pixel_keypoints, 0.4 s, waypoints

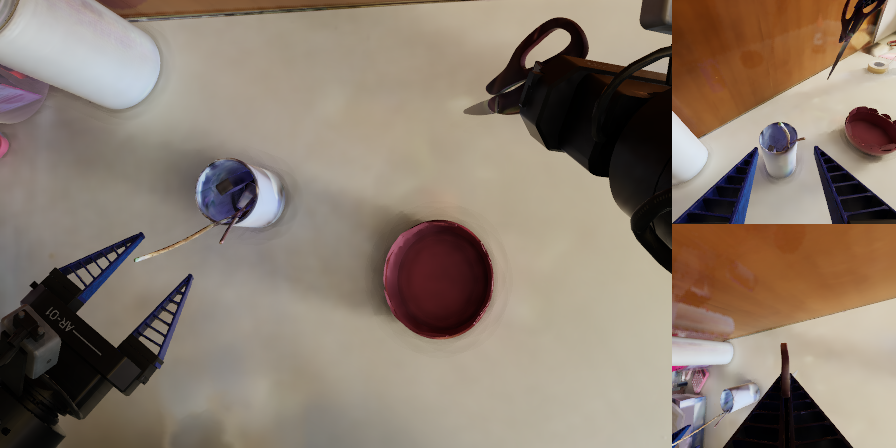R 154 -113 616, -25 -52 81, 94 8 34, 6. L -156 34 741, 64 -73 25, 77 61 -17, 57. Camera 861, -24 -8 -97

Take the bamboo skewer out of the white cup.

R797378500697267502721273499 L252673506356530509341510497
